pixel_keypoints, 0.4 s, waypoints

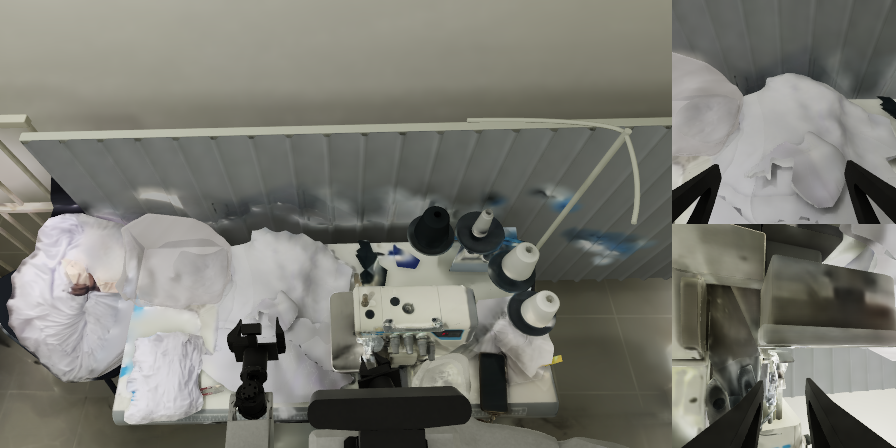R 84 341 1214, -24 -47 85, -96 26 -13, 31. L -194 250 1208, -4 -65 76, 100 -3 3, 89. Camera 1250, -1 -49 -87

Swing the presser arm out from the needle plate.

R547750516539693515523701515 L420709500444646500403649500
